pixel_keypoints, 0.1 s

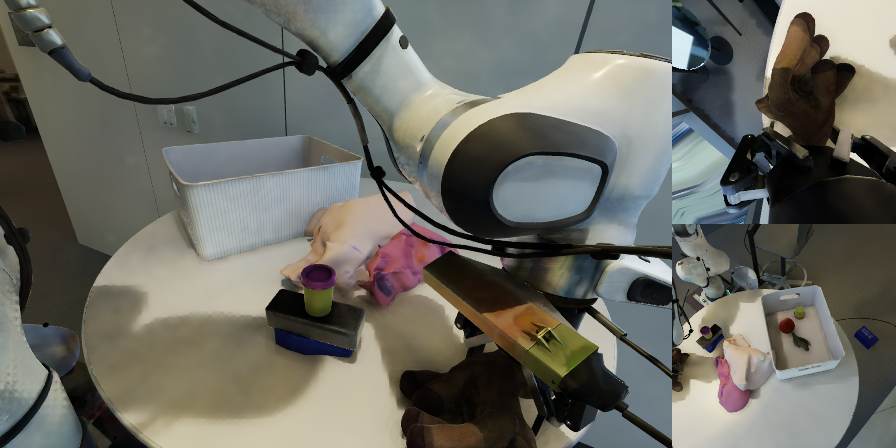R 191 198 382, -3 90 43, -44 -41 80, 87. Camera 353, 3 -90 -44

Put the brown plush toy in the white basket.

R694629497710817494629697503
